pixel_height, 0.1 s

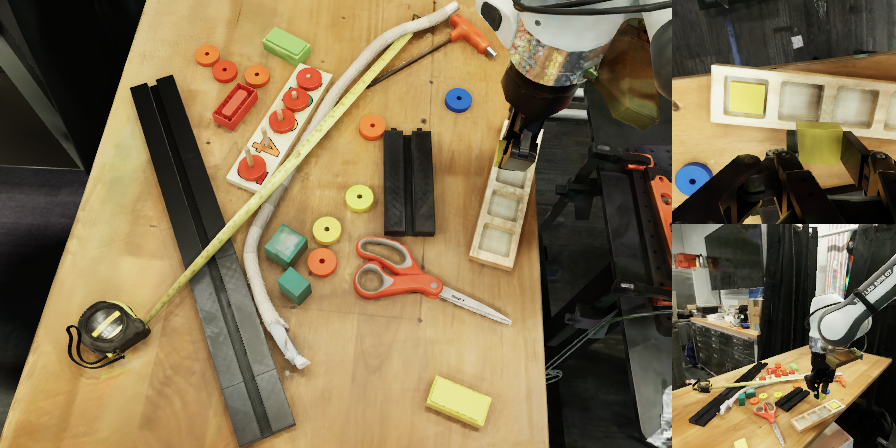R 204 610 399, 2 100 0, -24 0 -97, 31. Camera 685, -1 90 44, 100 1 0

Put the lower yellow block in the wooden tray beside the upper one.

R524155058500509503469
